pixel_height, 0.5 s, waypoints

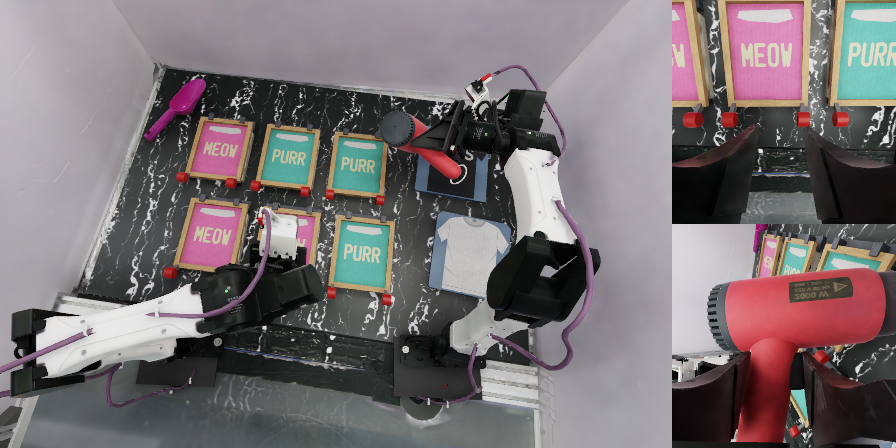R 191 638 384, -82 37 43, 49 85 20, 54. L -100 680 115, 7 79 61, 99 0 -12, 47. Camera 856, 1 95 30, 100 -1 0

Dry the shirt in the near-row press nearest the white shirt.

R420144216500501500481 L284271176499499500501
